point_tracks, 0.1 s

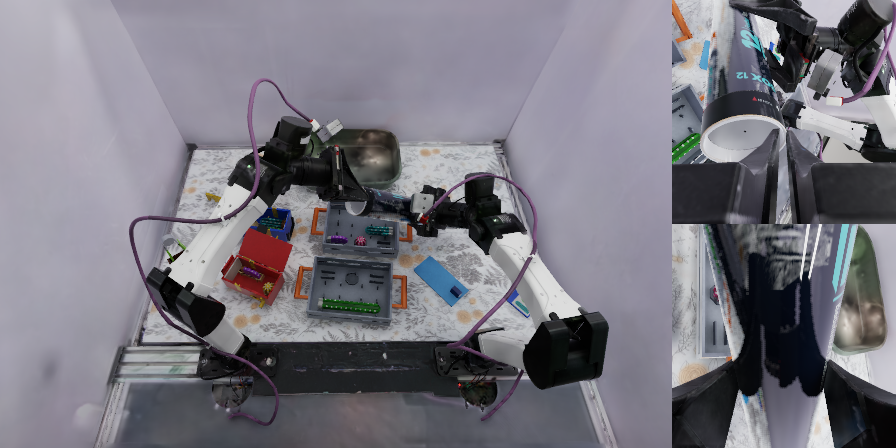R 195 -33 909, -79 -12 60, 13 -99 -2, 66. L 55 -63 757, 87 3 49, 49 -17 -86, 6. Camera 975, -1 -54 -84
0: (460.7, 216.1, 0.837)
1: (410.8, 227.9, 0.910)
2: (415.6, 194.0, 0.908)
10: (310.5, 189.3, 0.698)
11: (365.7, 192.3, 0.745)
12: (358.9, 195.3, 0.768)

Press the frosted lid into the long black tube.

0: (459.2, 216.3, 0.835)
1: (409.2, 224.9, 0.904)
2: (412.8, 197.3, 0.902)
10: (321.1, 191.2, 0.718)
11: (373.7, 195.0, 0.767)
12: (368.5, 197.4, 0.784)
